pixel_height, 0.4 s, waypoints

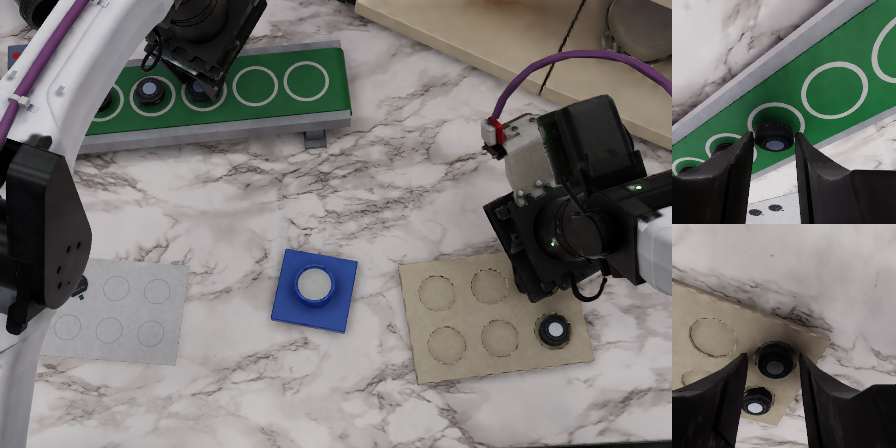R 215 826 265, -17 95 28, 87 1 50, 43. L -127 780 455, 10 97 22, 86 2 -50, 30. Camera 853, 1 94 35, 100 -1 0

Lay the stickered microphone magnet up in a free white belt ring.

R540267027500500500501 L202075077501501500470
